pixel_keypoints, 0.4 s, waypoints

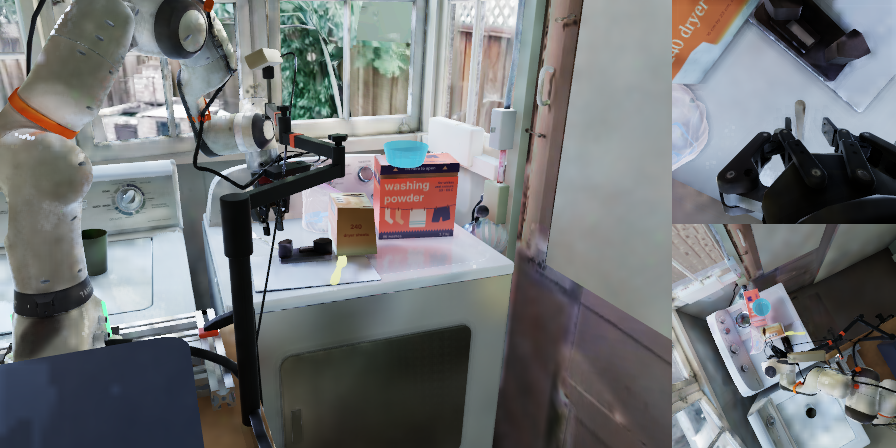R -168 15 1451, 13 96 23, -65 26 -71, 45. Camera 565, 0 -94 -34

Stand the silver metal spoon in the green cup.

R431443501446503500430512504
